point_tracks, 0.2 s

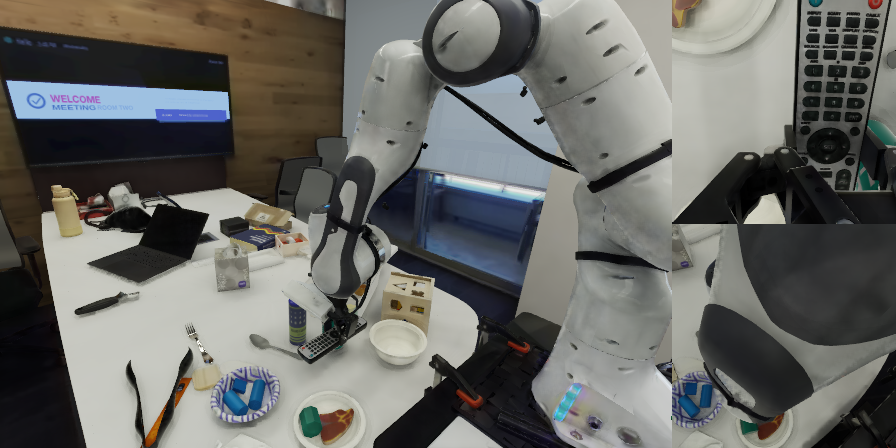R -2 278 816, 4 91 41, -70 -27 67, 49. Camera 637, 2 -94 -33
0: (332.9, 296.1, 0.767)
1: (344.9, 342.6, 0.793)
2: (325.8, 328.9, 0.839)

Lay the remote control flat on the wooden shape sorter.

0: (355.5, 276.4, 0.754)
1: (361.2, 320.6, 0.792)
2: (352.1, 315.8, 0.810)
